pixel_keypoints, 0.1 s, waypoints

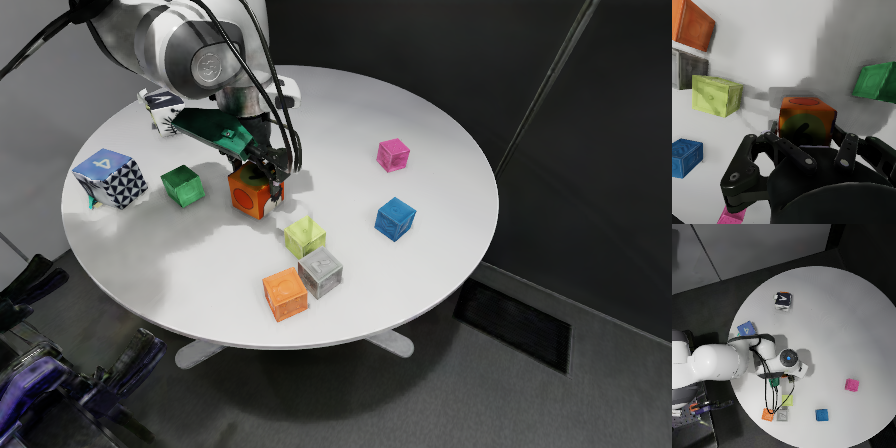R -157 -80 653, -7 67 74, -85 -42 30, 88. Camera 497, 7 -67 -74

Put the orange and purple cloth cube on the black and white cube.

R413361498435450508408431490
